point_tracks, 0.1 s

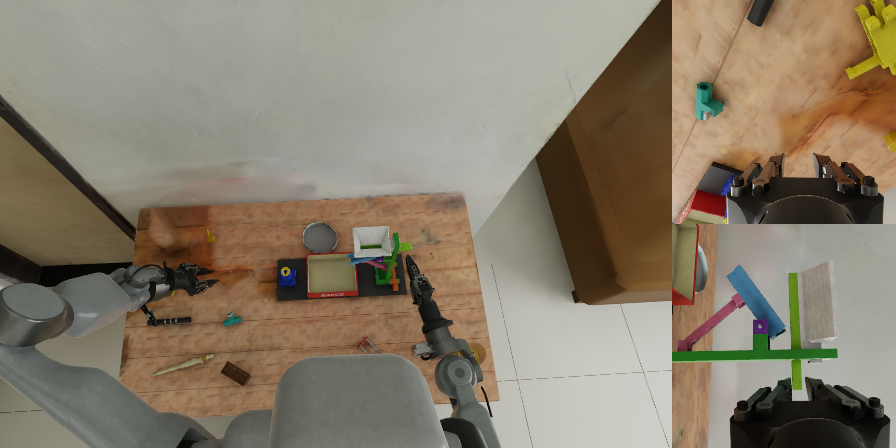R 190 95 1126, -29 -85 43, -1 -45 -89, 19. L -356 153 1249, 45 4 89, -61 -72 34, 34. Camera 1272, 0 -44 -90
0: (425.8, 302.8, 1.073)
1: (407.5, 262.9, 1.143)
2: (409.6, 257.4, 1.108)
10: (182.1, 279.9, 1.142)
11: (209.0, 269.6, 1.258)
12: (218.6, 283.7, 1.240)

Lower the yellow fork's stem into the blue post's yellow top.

0: (425.8, 302.8, 1.074)
1: (407.5, 262.9, 1.143)
2: (409.5, 257.4, 1.108)
10: (179.1, 281.0, 1.142)
11: (205.8, 270.3, 1.258)
12: (215.6, 283.8, 1.241)
